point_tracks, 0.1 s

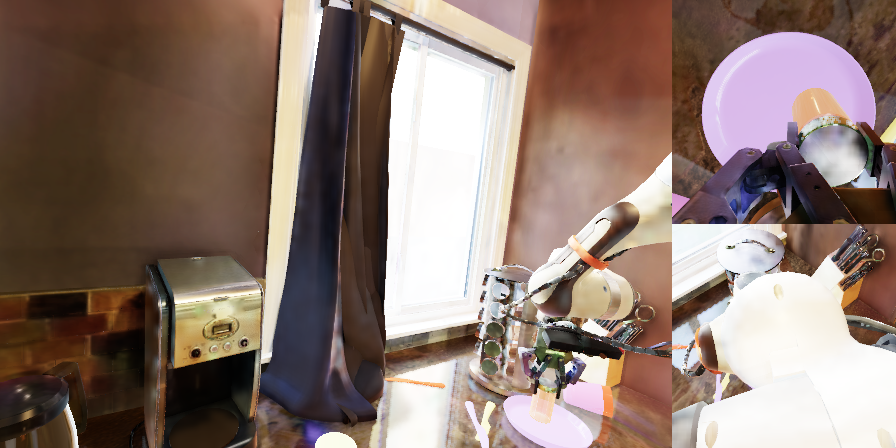R 499 398 776, -10 99 12, -98 -12 18, 45. Camera 538, 8 -99 -10
0: (554.1, 343.1, 0.762)
1: (560.0, 393.5, 0.770)
2: (530.4, 387.7, 0.782)

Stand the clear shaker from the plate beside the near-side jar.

0: (555.9, 340.9, 0.758)
1: (554.0, 390.3, 0.767)
2: (542.8, 388.4, 0.771)
